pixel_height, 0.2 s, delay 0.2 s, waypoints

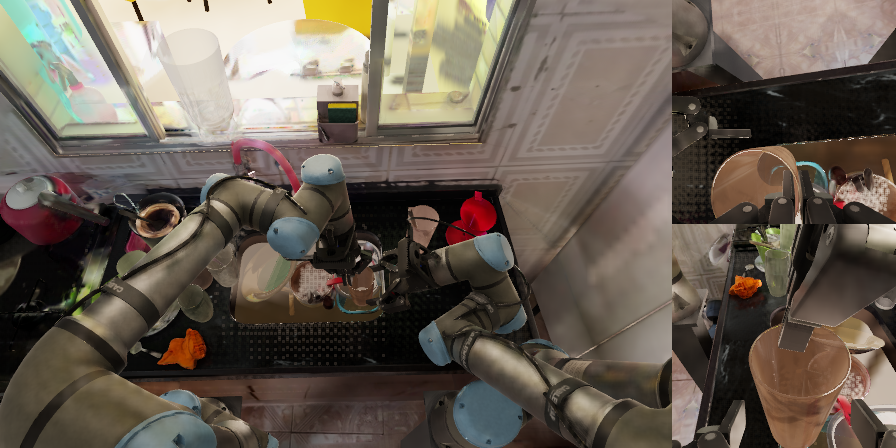R 58 876 398, -78 62 7, 8 -1 100, 80. L 6 844 401, 13 96 -26, -98 16 8, 7. Camera 1179, -2 84 55, 100 2 0

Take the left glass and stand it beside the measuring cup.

R367287298500500500499 L348279336500500500493
